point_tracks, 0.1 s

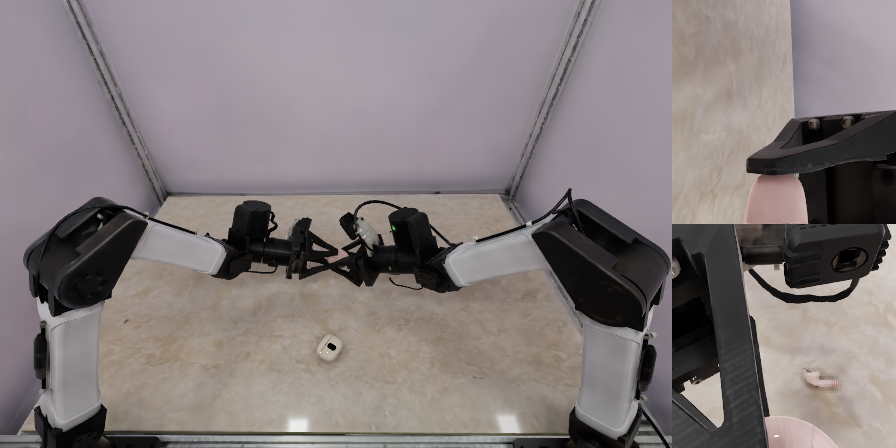R 11 78 748, -84 5 55, 44 -52 73, 49. L -14 75 742, 97 14 22, 25 -70 -66, 39. Camera 674, -2 -75 -67
0: (390.9, 259.3, 0.683)
1: (333.8, 268.8, 0.723)
2: (347.3, 250.1, 0.774)
10: (274.7, 251.5, 0.716)
11: (332.8, 249.2, 0.723)
12: (326.5, 266.5, 0.762)

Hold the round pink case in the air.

0: (390.9, 259.3, 0.683)
1: (338.3, 262.7, 0.739)
2: (343.3, 255.7, 0.758)
10: (276.0, 253.9, 0.721)
11: (333.8, 252.0, 0.728)
12: (327.4, 268.8, 0.766)
